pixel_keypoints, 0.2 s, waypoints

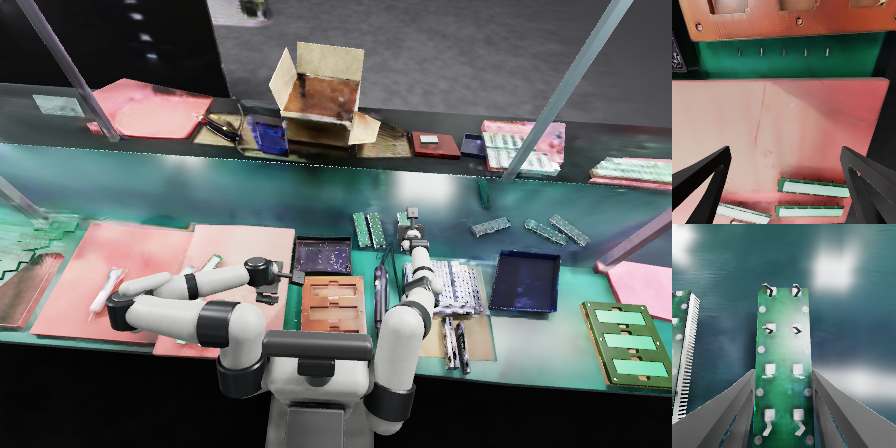R 285 23 1437, -4 -23 97, 100 -1 4, 44. L -205 214 1134, -1 59 80, -4 80 -59, 89. Camera 1235, 3 -56 -83

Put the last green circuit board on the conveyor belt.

R576521501562511501574510502 L432572500435620503439578498
